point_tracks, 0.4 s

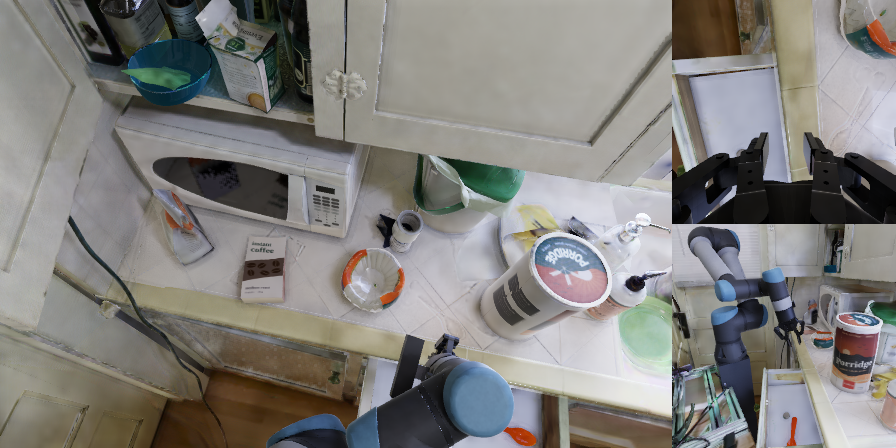R 170 259 759, 3 22 97, 31 -93 20, 33. Camera 883, 0 -48 -88
0: (447.2, 380.0, 0.642)
1: (428.4, 386.0, 0.754)
2: (436.2, 356.2, 0.764)

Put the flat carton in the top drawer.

0: (425.9, 364.6, 0.628)
1: (410.2, 372.4, 0.740)
2: (418.3, 342.1, 0.750)
